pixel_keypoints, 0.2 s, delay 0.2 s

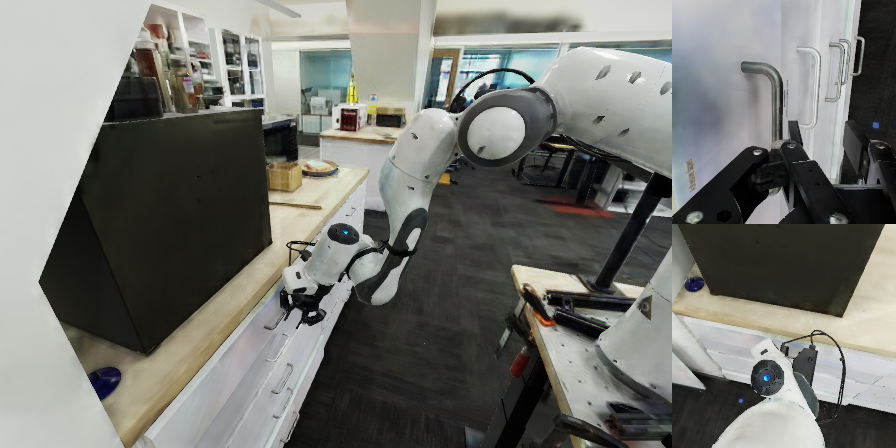R -122 274 780, -41 74 53, 85 52 -8, 37. Camera 469, 3 -89 -45

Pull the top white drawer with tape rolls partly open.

R470604502446633502466651501
